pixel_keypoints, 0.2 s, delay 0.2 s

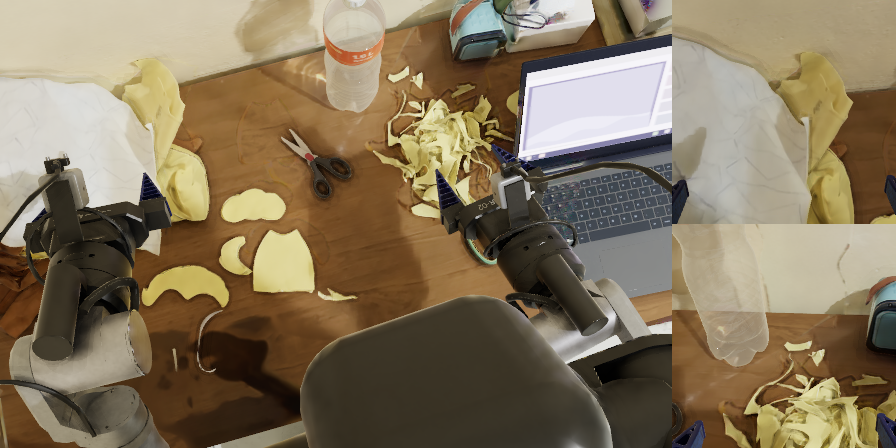R 188 -88 1045, -40 -76 51, 91 -40 11, 89. L -294 -48 929, -16 -67 72, 98 -19 3, 103. Camera 1183, 0 -18 -98

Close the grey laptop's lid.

R754425424697354461735344454
